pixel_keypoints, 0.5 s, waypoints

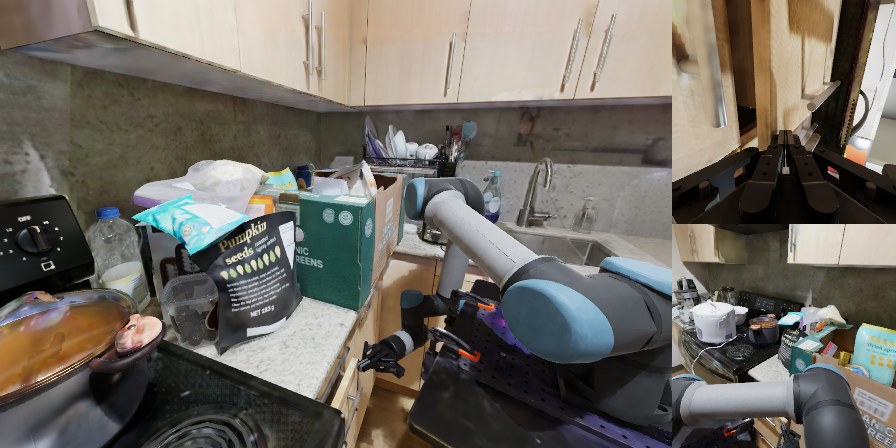R 78 400 761, -75 5 -66, 65 26 -72, 1. Camera 885, 1 -95 -31

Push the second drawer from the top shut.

R549690496516703510518708518
